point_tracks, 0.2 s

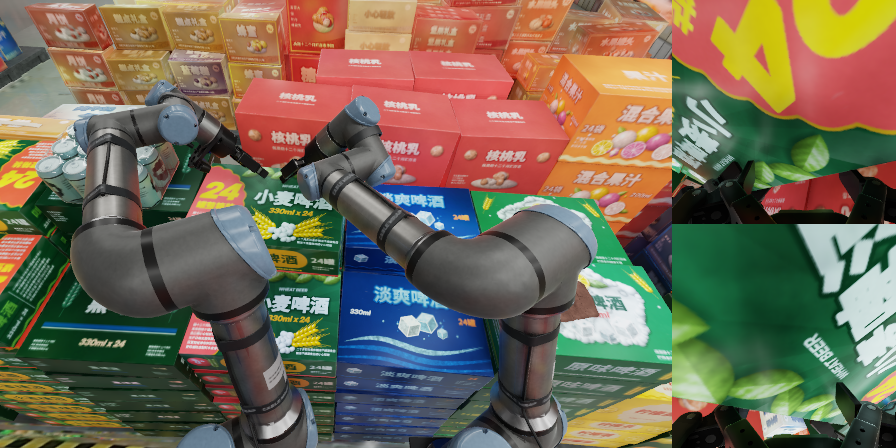R -125 -135 969, -62 38 69, -61 32 -73, 85. L -215 -151 967, 60 45 66, -52 -40 75, 85. Camera 1857, 2 -67 -74
0: (316.8, 155.4, 0.887)
1: (305.1, 173.4, 1.007)
2: (279.3, 181.3, 0.931)
10: (226.9, 146.1, 0.887)
11: (254.7, 166.3, 1.006)
12: (267.8, 176.8, 0.927)

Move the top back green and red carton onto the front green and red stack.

0: (315.3, 158.5, 0.878)
1: (303.4, 176.6, 0.998)
2: (277.6, 184.7, 0.922)
10: (225.8, 151.1, 0.879)
11: (253.8, 171.6, 0.997)
12: (266.9, 182.2, 0.918)
